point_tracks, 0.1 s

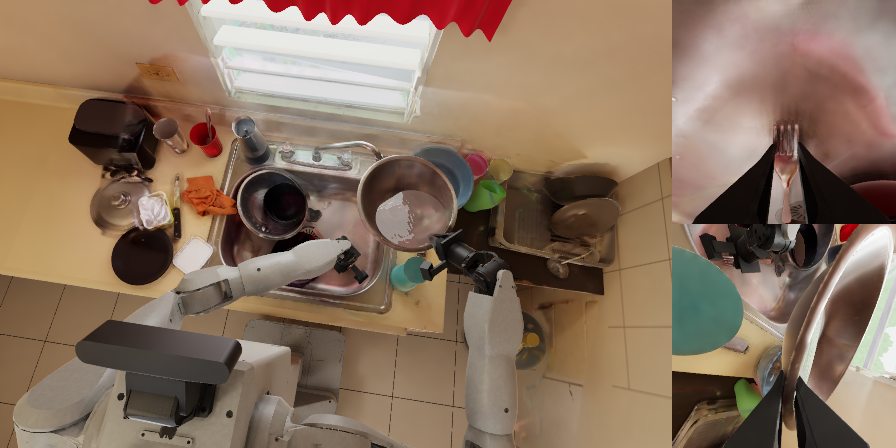R 263 38 963, -42 -36 83, -35 -78 -52, 9. L 30 141 1306, 2 29 96, -76 63 -17, 25. Camera 1304, 0 -28 -96
0: (465.0, 257.5, 0.864)
1: (434.1, 242.1, 0.971)
2: (431.8, 233.9, 0.956)
10: (344.0, 255.5, 1.191)
11: (339.4, 266.3, 1.302)
12: (348.7, 258.3, 1.309)

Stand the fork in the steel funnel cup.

0: (465.0, 257.6, 0.864)
1: (433.8, 240.8, 0.969)
2: (432.2, 235.3, 0.958)
10: (345.2, 253.8, 1.169)
11: (343.0, 262.7, 1.282)
12: (347.1, 259.1, 1.286)
